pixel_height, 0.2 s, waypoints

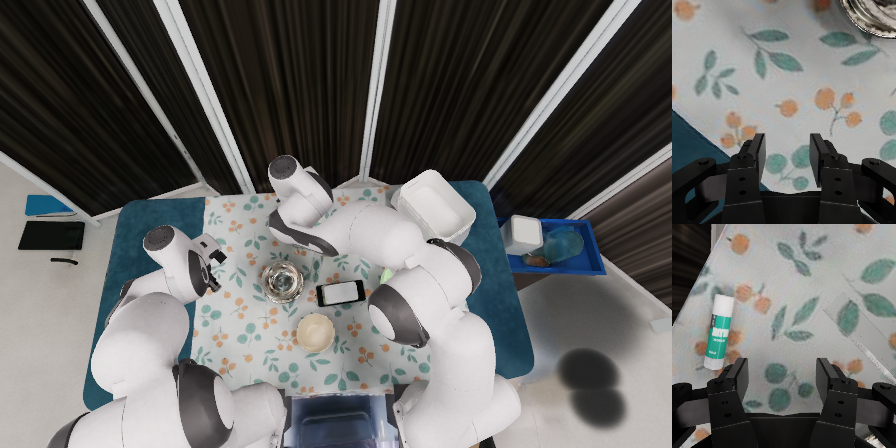R -114 1045 522, 3 99 14, 58 10 -81, 48. L -369 1048 278, 5 100 -4, 75 -6 -66, 32. Camera 1187, 0 91 41, 100 0 0

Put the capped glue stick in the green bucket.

R294203125502514496499 L210285143501504501499
